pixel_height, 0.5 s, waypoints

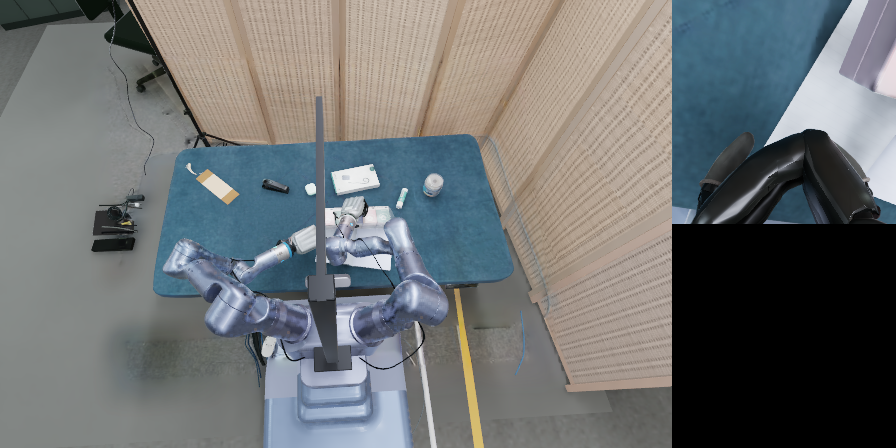R 65 1195 644, 0 100 0, -4 0 100, 67, tips -30 90 120, -42 147 132, -40 74 83, -54 74 72, -70 70 65. L -100 1199 536, 15 99 8, 91 -17 38, 48, tips 19 91 120, 37 137 135, 38 78 89, 45 79 65, 59 73 55. Camera 1271, -1 89 46, 100 1 0

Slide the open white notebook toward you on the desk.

R356204078500499500477i500500500 L333246049499500499498t500500500i500500500
